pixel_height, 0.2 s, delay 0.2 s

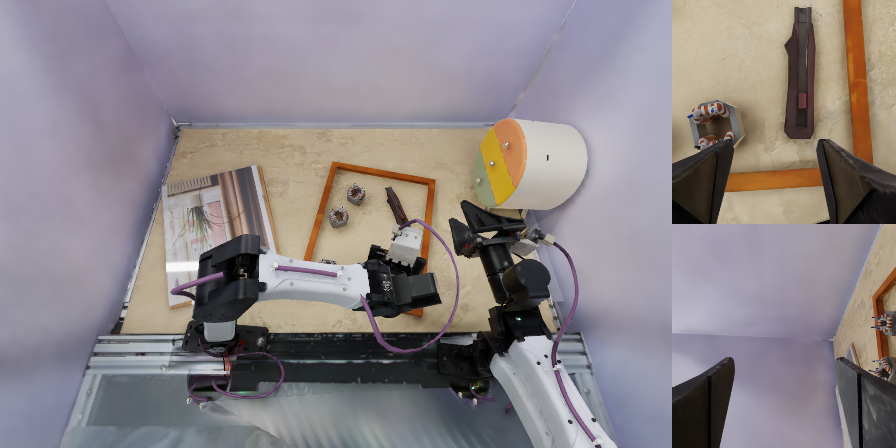R 277 612 364, -14 -4 99, 0 100 4, 73. L 132 744 277, 22 66 72, 96 0 -29, 61. Camera 856, 0 88 48, 100 0 0

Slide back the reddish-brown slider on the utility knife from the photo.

R462214244500500500499 L390274113500500501501
